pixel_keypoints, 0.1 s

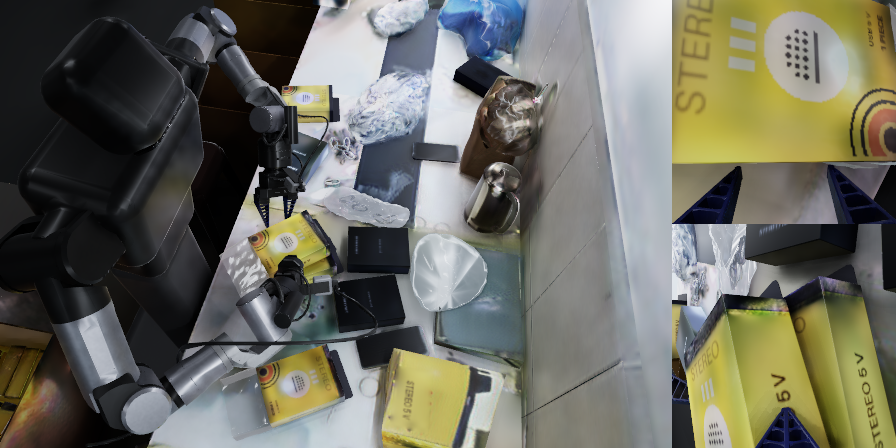R -88 108 1194, 25 -32 91, 7 95 31, 0. L -160 -1 1267, 3 98 22, -78 16 -60, 58. Camera 1159, 0 -55 -84

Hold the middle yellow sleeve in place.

R461592501470554503471565503 L432437496427509492452496500
